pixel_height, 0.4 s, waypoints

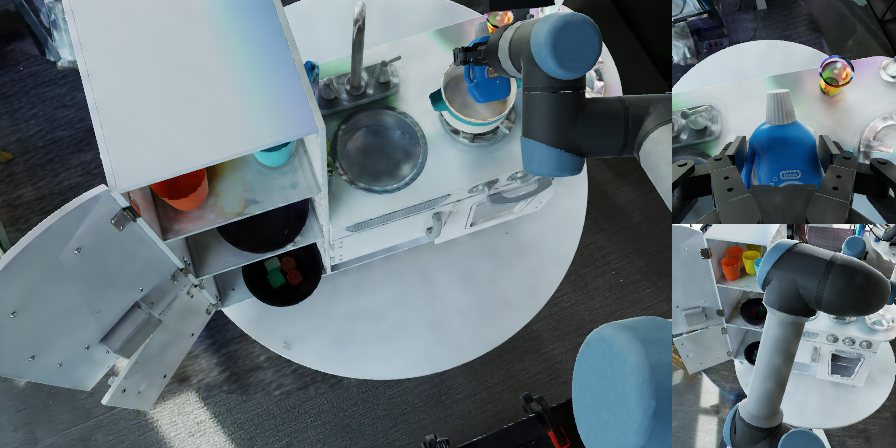R 232 962 569, -13 87 47, 99 6 16, 59. Camera 1119, 0 96 29, 100 0 0

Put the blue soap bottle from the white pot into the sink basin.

R487050167501500500472
